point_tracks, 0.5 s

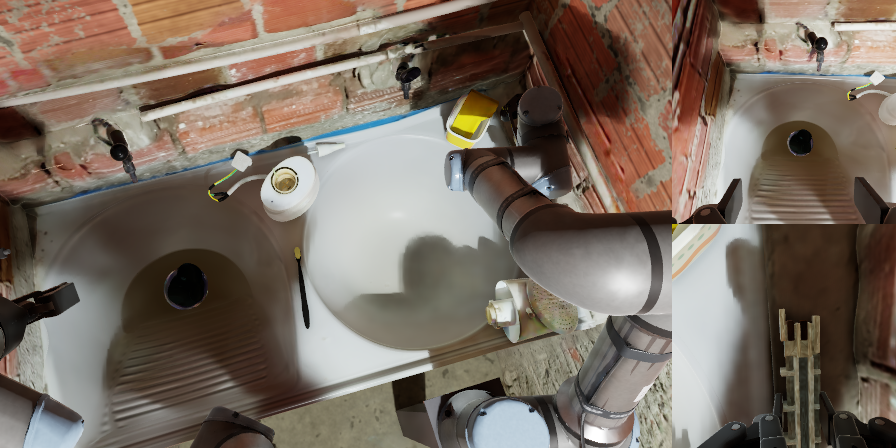R 452 -140 1262, 29 23 93, 91 -35 -20, 31. L -412 102 754, -11 -13 99, 96 -28 7, 88. Camera 1201, 0 -32 -95
0: (535.2, 144.0, 1.151)
1: (521.7, 167.3, 1.267)
2: (543.7, 158.9, 1.257)
10: (-9.3, 326.0, 0.636)
11: (74.2, 287.2, 0.758)
12: (-3.8, 310.1, 0.750)

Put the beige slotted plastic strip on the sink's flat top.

0: (535.5, 145.6, 1.160)
1: (519.1, 169.6, 1.278)
2: (546.9, 159.1, 1.265)
